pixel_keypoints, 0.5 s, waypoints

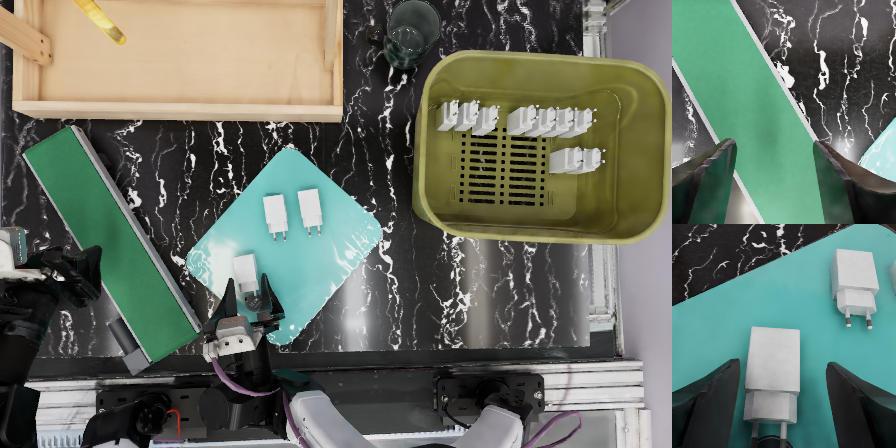R -155 103 684, -19 -97 17, 98 -20 -6, 56. L -375 39 558, -4 -80 60, 100 -2 4, 51. Camera 741, 4 -1 -100

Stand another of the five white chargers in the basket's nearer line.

R416696486386595476429584484 L205661500265540500215542500
